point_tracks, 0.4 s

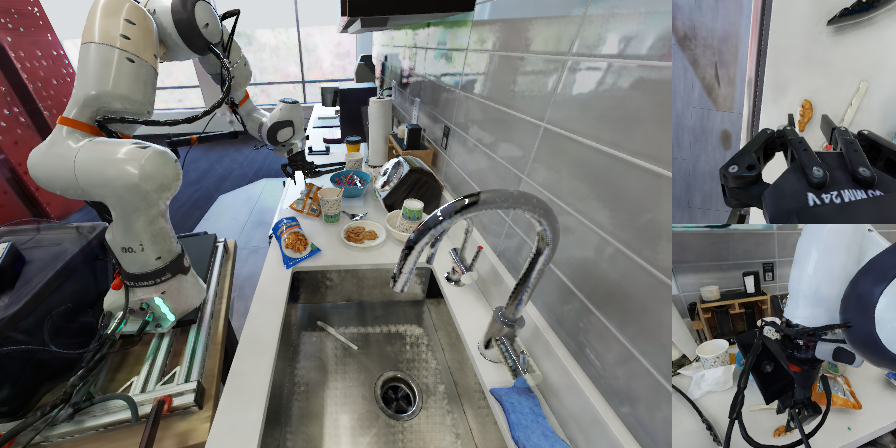R -154 -181 1170, 1 69 73, 99 -9 7, 39. Camera 715, -4 -83 -55
0: (296.8, 157.5, 1.083)
1: (293.1, 182.2, 1.168)
2: (307.0, 181.1, 1.172)

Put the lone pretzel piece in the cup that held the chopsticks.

0: (298.5, 166.3, 1.111)
1: (295.1, 189.8, 1.197)
2: (308.7, 188.8, 1.200)
